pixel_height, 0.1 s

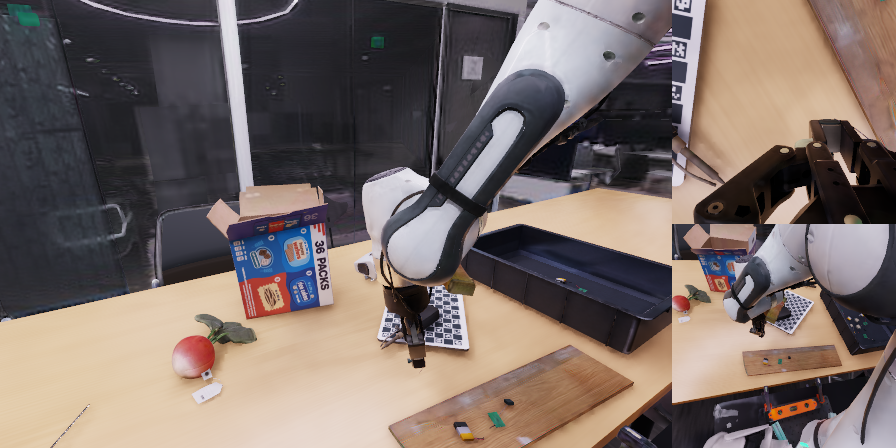R 141 430 489, 21 98 -4, -9 -2 -100, 18. Camera 506, -1 32 95, 100 2 0

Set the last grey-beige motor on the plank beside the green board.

R446366079502531503482
